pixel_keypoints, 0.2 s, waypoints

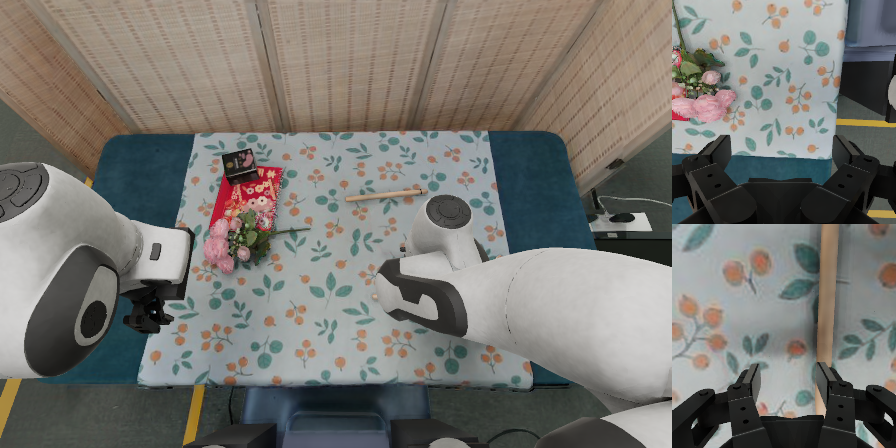R 185 122 837, 3 44 90, 2 90 -44, 48. L -271 110 575, -1 42 91, 1 91 -42, 85. Camera 878, -1 -41 -91

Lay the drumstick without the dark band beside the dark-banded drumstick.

R601578462587581467589619472
